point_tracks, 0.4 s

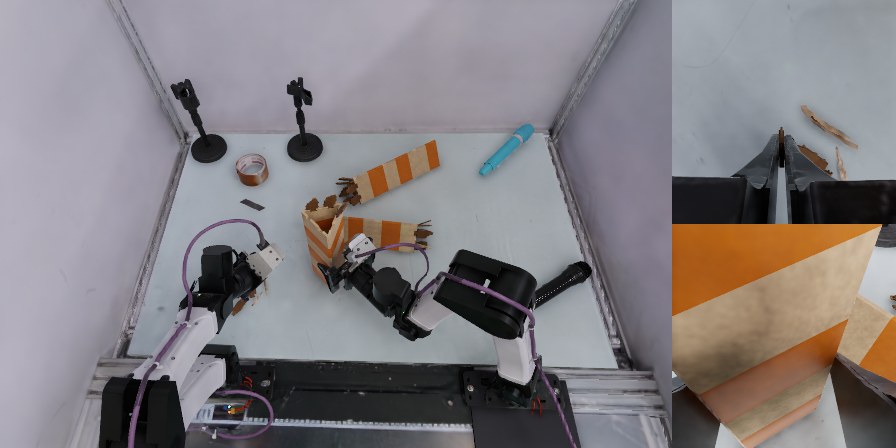R -6 74 975, -66 -61 44, 75 -58 33, 73. L -201 121 1017, 34 -24 91, 68 73 -6, 2. Camera 963, -4 -53 -85
0: (369.4, 290.3, 0.922)
1: (318.4, 267.8, 0.960)
2: (348.2, 243.8, 0.990)
10: (225.1, 292.9, 0.908)
11: (256.6, 277.1, 1.016)
12: (250.6, 270.4, 1.018)

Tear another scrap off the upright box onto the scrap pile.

0: (370.1, 292.5, 0.927)
1: (320.7, 270.4, 0.971)
2: (348.2, 247.8, 0.998)
10: (225.0, 292.8, 0.908)
11: (260.0, 280.7, 1.016)
12: (247.3, 266.6, 1.018)
